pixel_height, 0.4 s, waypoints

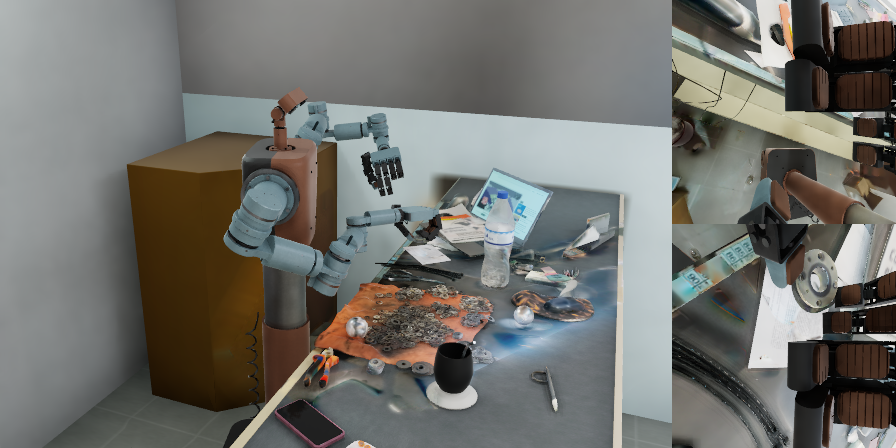R 280 795 2041, 4 100 0, -100 4 -4, 37, tips -67 -72 107, -83 -130 117, -52 -123 110, -14 -82 62, 5 -92 53. L 169 709 2324, 13 99 5, 36 0 -93, 83, tips -75 65 113, -92 160 115, -68 171 112, -12 83 61, 8 92 54. Base. Head -6 49. Camera 850, 0 34 94, 100 0 0

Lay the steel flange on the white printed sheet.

R420244032499499499497t500500500i500500500m500500500r500500499l500500500 L382188141500500500501t500500500i500499500m500499500r500500500l500500500 B500500500 E500500
